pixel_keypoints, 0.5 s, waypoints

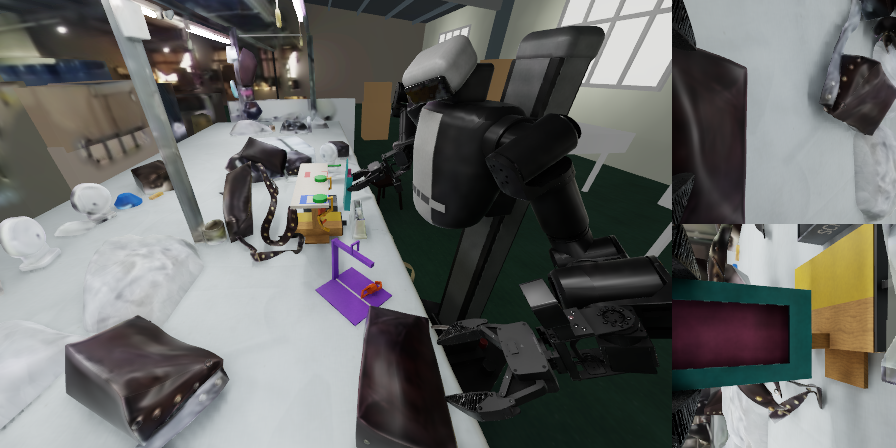R 45 -160 1080, -88 42 21, 4 52 -85, 79. L 178 257 448, -80 40 46, 21 -53 82, 92. Camera 662, -1 -86 -52

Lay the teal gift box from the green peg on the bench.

R532427447507453431504449452
